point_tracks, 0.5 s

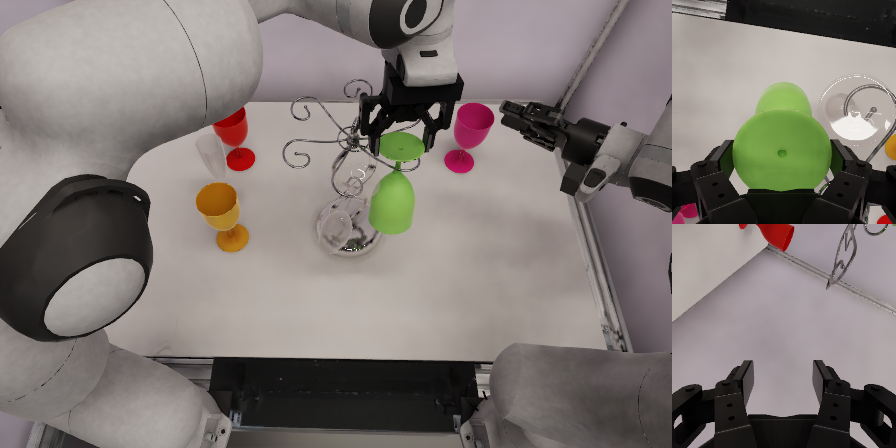R 311 -194 820, -79 -45 42, -37 -19 -91, 47. L 103 -123 730, -1 67 75, -99 9 -9, 72. Camera 947, -1 -50 -87
0: (578.4, 140.6, 0.770)
1: (511.1, 122.5, 0.850)
2: (510.1, 107.2, 0.790)
10: (410.5, 78.0, 0.641)
11: (372.2, 148.5, 0.726)
12: (429.2, 144.1, 0.734)

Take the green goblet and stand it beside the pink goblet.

0: (577.4, 140.3, 0.771)
1: (510.3, 122.6, 0.852)
2: (509.1, 107.2, 0.791)
10: (397.1, 67.0, 0.650)
11: (373.0, 136.5, 0.738)
12: (405.0, 134.5, 0.742)
